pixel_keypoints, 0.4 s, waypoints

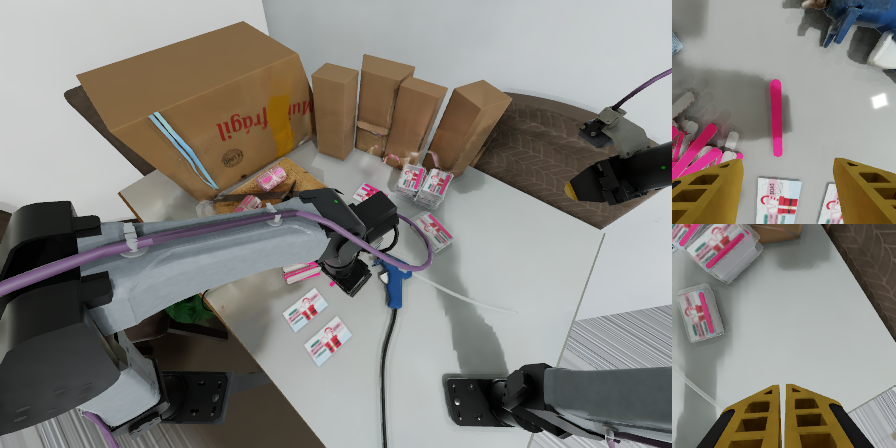R 427 -62 416, -13 15 98, 94 -28 17, 0. L 14 105 506, 7 44 89, 72 59 -35, 58. Camera 547, 0 -51 -86

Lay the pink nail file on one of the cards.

R841407500732450500741446500 L505543564519586553496555546
